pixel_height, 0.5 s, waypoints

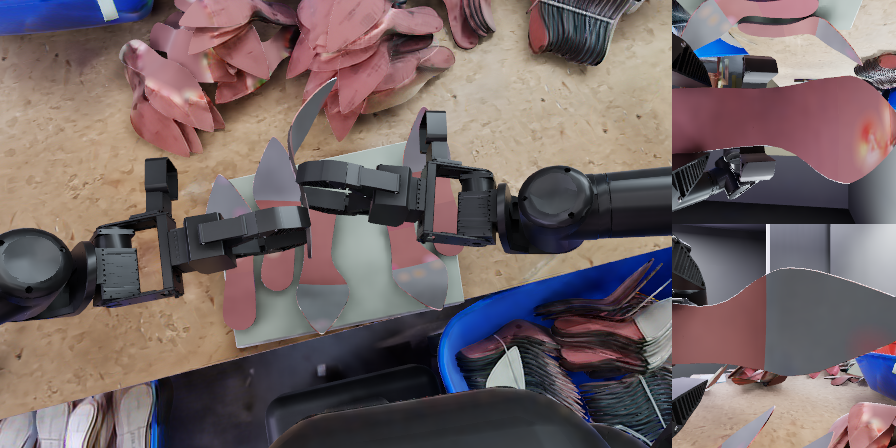R -48 524 213, -99 -1 13, -1 100 0, 71. L -39 521 157, 97 4 22, 4 -100 0, 54. Camera 760, 0 96 29, 100 0 0

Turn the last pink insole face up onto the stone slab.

R300185236501500500457 L305226239500500500474
